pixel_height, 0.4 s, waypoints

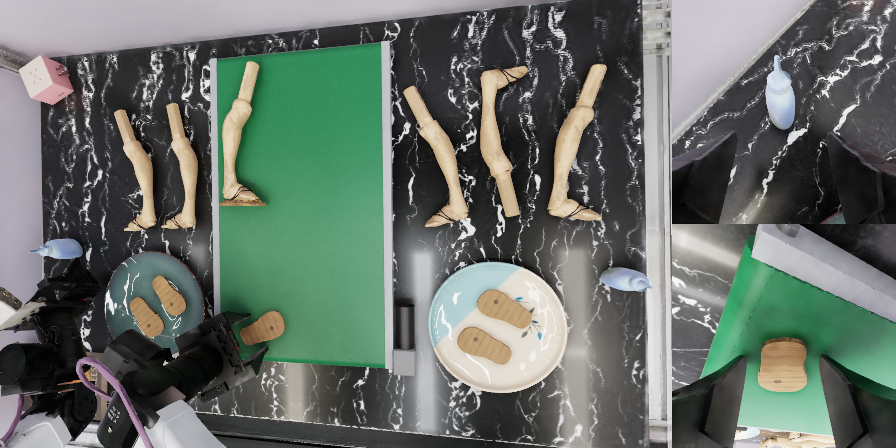R -284 652 -201, 2 100 0, -48 0 88, 60. L -648 631 -105, -58 27 77, 80 1 60, 75. Camera 705, -20 98 -1, 98 20 0

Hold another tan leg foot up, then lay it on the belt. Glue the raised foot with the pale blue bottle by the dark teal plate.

R242341096499501500500 L060276074500501500501
